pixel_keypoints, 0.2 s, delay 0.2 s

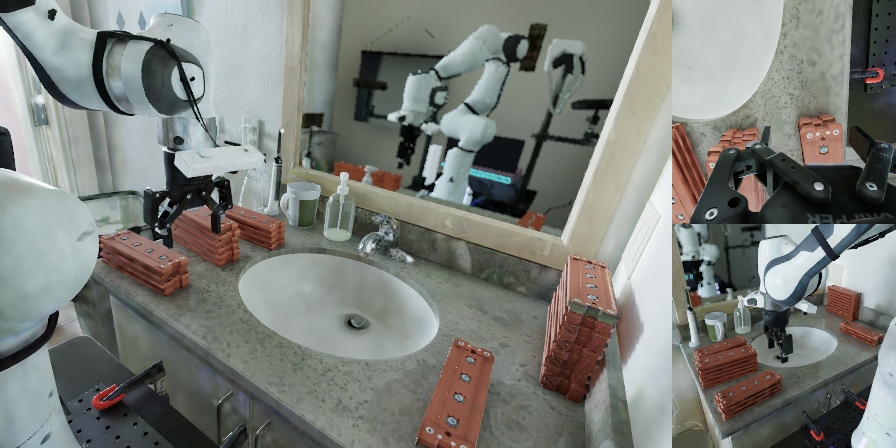R -255 28 632, -9 92 38, -63 24 -74, 88. Camera 401, 11 -92 -38

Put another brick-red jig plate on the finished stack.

R306436562337514561284542556
